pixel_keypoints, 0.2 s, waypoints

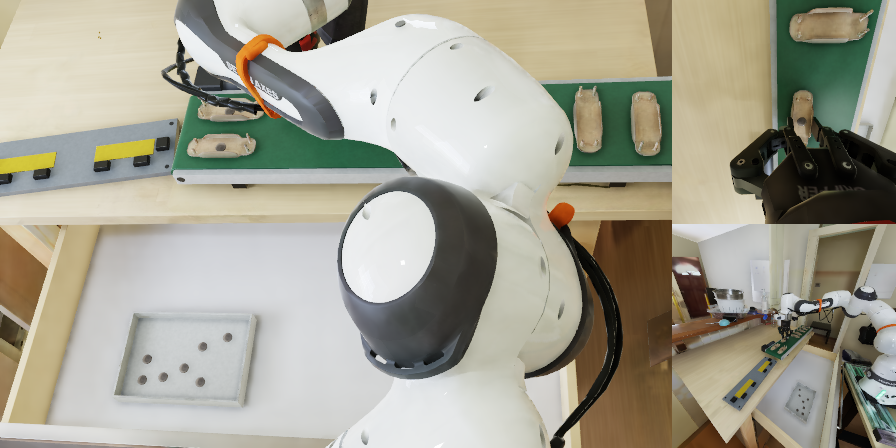R -32 -167 1022, 19 50 85, -11 87 -48, 33. Camera 848, -17 -49 -85

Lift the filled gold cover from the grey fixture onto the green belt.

R457227509478303504475334512
